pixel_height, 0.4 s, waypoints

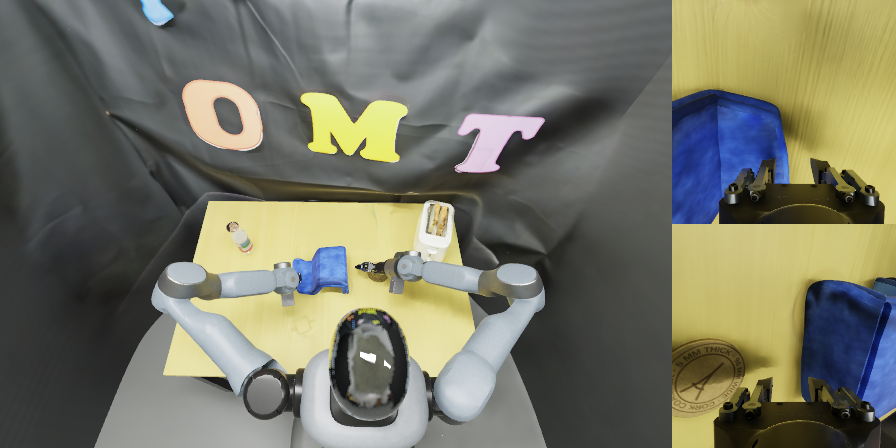R 75 1317 613, -55 75 37, -82 -56 -10, 38. L -210 1341 580, -5 90 42, -99 0 -12, 39. Camera 1371, -2 85 53, 100 2 0

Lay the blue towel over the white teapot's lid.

R363267063490507504501 L292277044495494494501
